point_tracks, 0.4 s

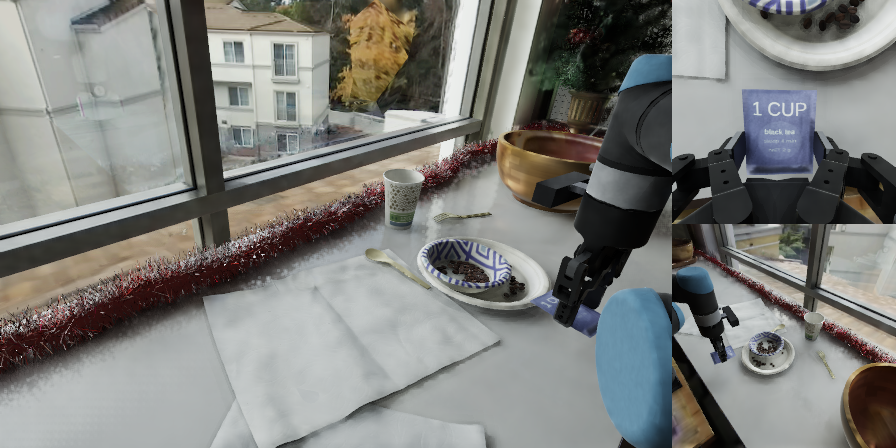R 321 108 504, -3 89 45, 83 -22 50, 58. Camera 393, 3 -89 -46
0: (611.6, 225.2, 0.450)
1: (562.8, 316.0, 0.484)
2: (593.3, 296.3, 0.524)

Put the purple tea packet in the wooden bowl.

0: (617.9, 213.7, 0.442)
1: (569.6, 305.4, 0.479)
2: (596.5, 288.3, 0.514)
